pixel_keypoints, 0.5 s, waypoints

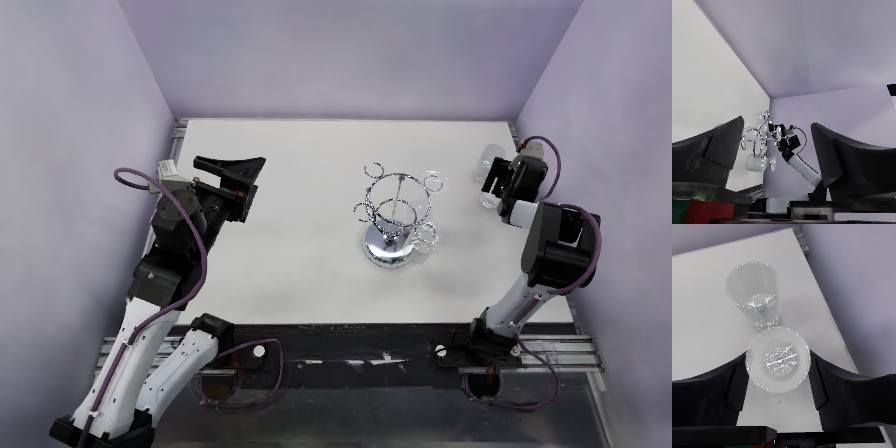R 471 -121 1082, 24 -52 82, 96 25 -12, 68. L -158 -89 726, 24 -78 58, 30 -51 -81, 86. Camera 957, 3 -51 -86

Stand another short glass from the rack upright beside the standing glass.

R669470505645436508682449505 L392504500420401497414455503
